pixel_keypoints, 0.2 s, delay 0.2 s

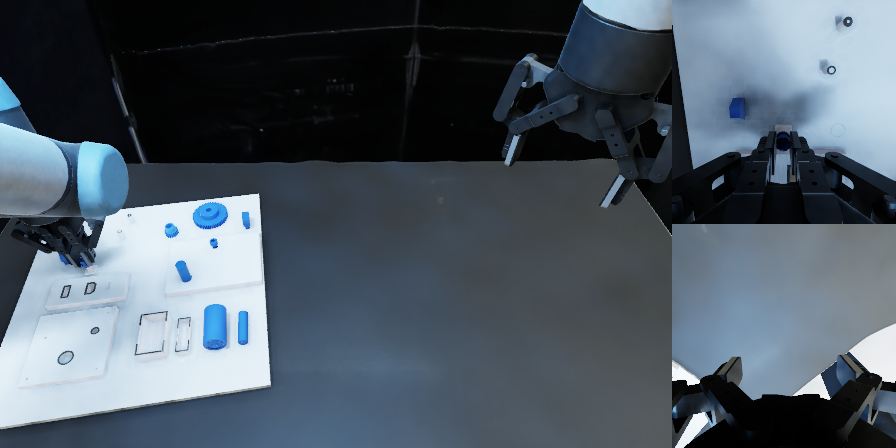R 213 -46 427, 0 68 73, 77 46 -43, 85. L -407 50 711, 1 68 73, 99 -12 10, 12. Camera 597, -1 -68 -73

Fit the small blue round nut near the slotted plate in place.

R778250500 L212468505263546505232551503
